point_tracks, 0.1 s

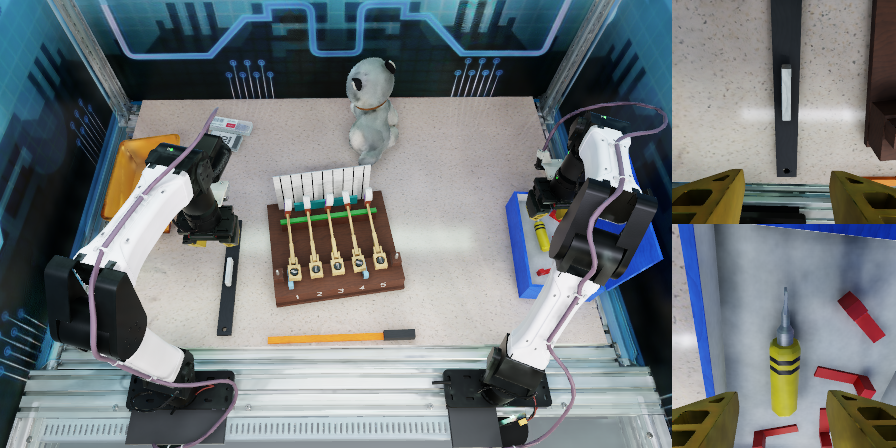R 455 -18 999, 0 57 82, 100 -3 2, 43. L -234 35 904, -1 51 86, 100 -1 1, 41. Camera 956, 0 -50 -87
0: (570.9, 179.3, 0.901)
1: (533.2, 216.1, 0.998)
2: (562.1, 215.3, 1.000)
10: (200.7, 209.3, 0.800)
11: (231.6, 242.1, 0.904)
12: (199.9, 242.4, 0.903)

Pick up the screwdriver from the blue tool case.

0: (568.3, 184.9, 0.911)
1: (531.3, 220.7, 1.009)
2: (559.7, 220.0, 1.010)
10: (200.7, 209.4, 0.800)
11: (231.7, 242.2, 0.904)
12: (199.7, 242.5, 0.903)
